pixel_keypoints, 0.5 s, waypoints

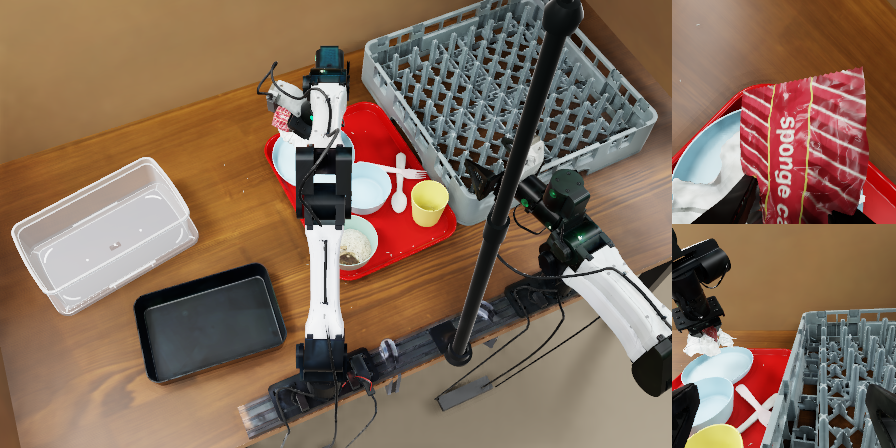R 296 -136 1337, -61 -68 42, 79 -46 40, 95. L -85 -211 1495, -42 18 89, 37 -86 35, 28. Camera 1282, 0 -51 -86

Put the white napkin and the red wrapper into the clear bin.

R696456500 L465312469443332467441343474
